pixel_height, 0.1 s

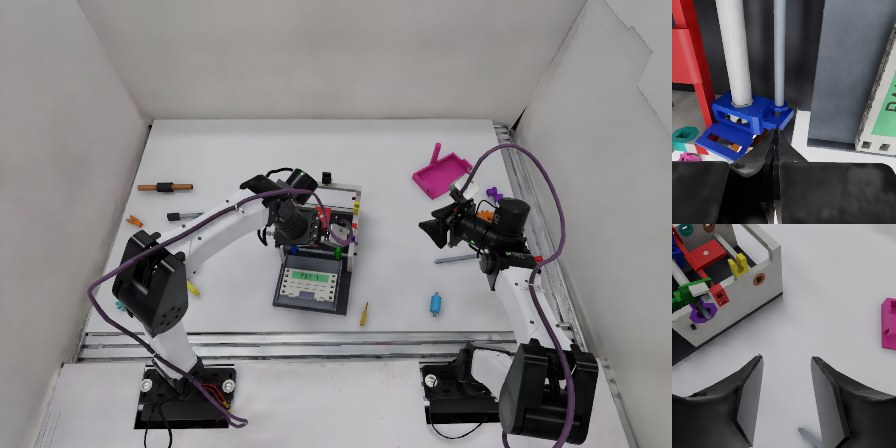R 209 767 489, -68 28 68, 71 0 70, 38. L -97 833 464, 27 95 12, -11 16 -98, 0. Camera 946, 0 85 53, 100 0 0

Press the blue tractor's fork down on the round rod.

R430219179500500500500 L296244105500500500500
